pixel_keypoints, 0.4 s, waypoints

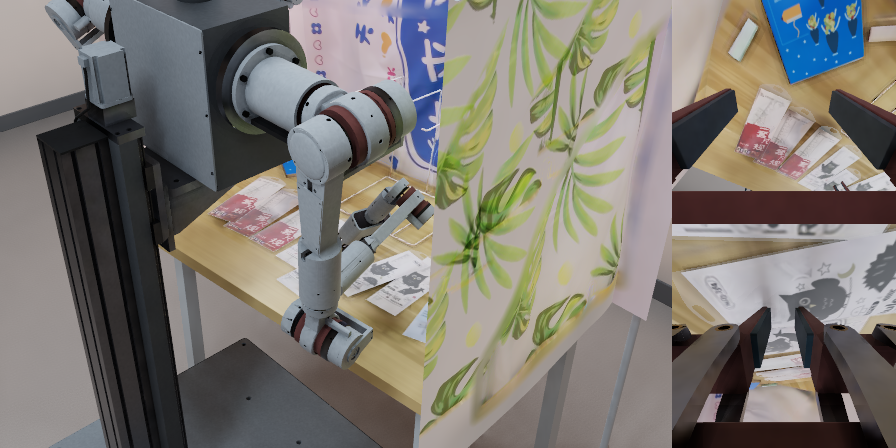R 7 64 1869, -35 42 84, -84 25 -48, 22. L -144 -282 2114, 1 85 53, 99 6 -11, 78. Camera 1104, 0 -84 -55

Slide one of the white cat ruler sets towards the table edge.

R499530478491558480471566479 L442266500
